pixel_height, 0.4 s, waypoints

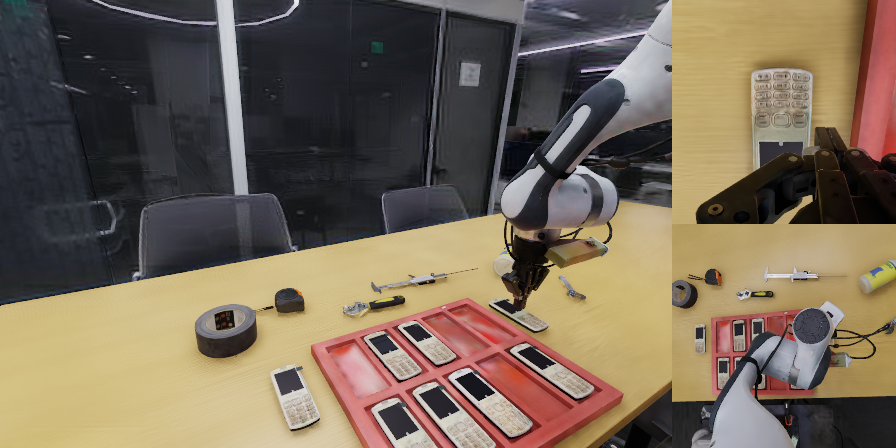R 427 411 661, 1 100 1, -90 1 -43, 0. Camera 473, 0 31 95, 100 0 0

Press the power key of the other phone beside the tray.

R533308033497499501500
